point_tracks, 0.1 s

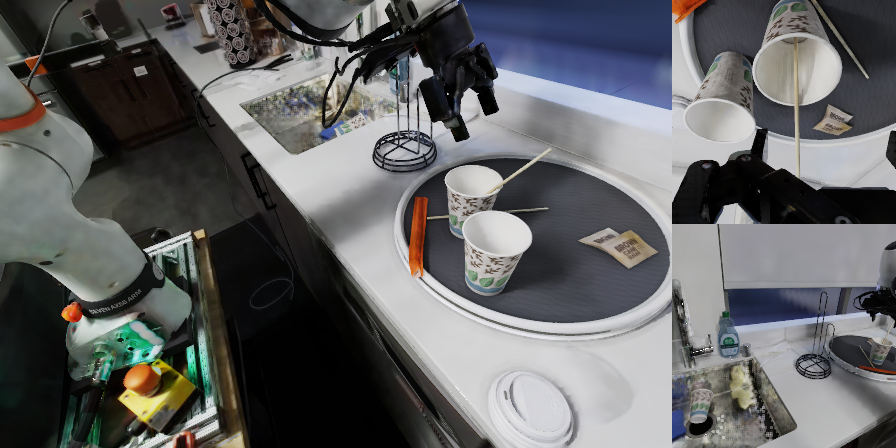R 219 -148 502, 50 81 30, 68 -58 45, 84. Camera 676, -16 -72 -67
0: (448.0, 50.9, 0.466)
1: (461.5, 143.1, 0.479)
2: (494.5, 112.6, 0.525)

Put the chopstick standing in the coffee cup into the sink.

0: (452.2, 50.1, 0.462)
1: (465.6, 143.0, 0.473)
2: (499.4, 112.9, 0.520)
